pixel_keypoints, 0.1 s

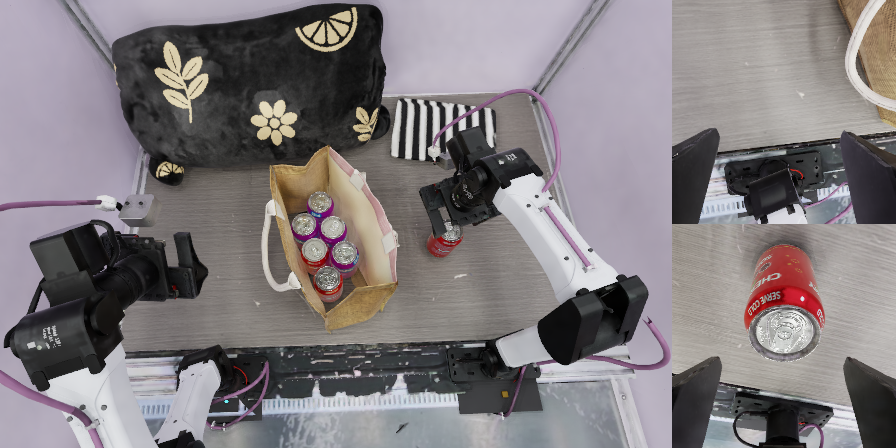R 259 2 811, -4 22 98, 95 -29 10, 85. L -269 76 632, 14 -30 94, 99 0 -14, 86. Camera 910, -2 -37 -93

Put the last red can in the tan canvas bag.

R633491551591520544636498544 L297620500373568499314566500
